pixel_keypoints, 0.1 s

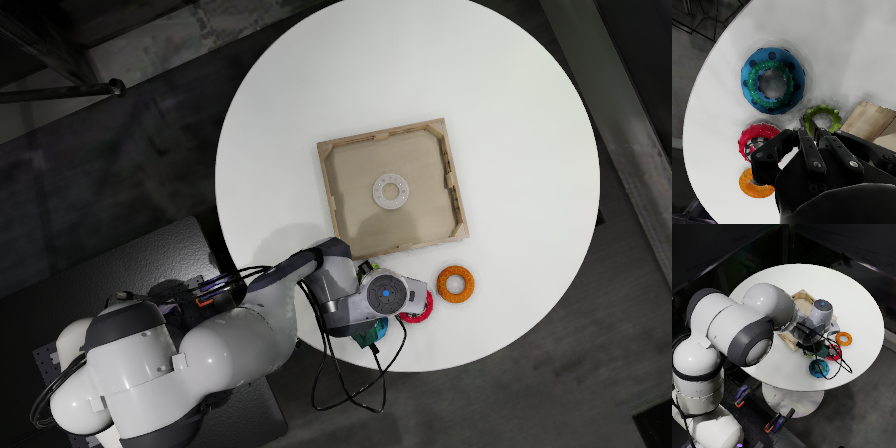R 95 146 1358, 1 7 100, -57 -82 6, 14. Camera 1387, 0 -7 -100

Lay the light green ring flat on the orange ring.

R544599479543601481538590481
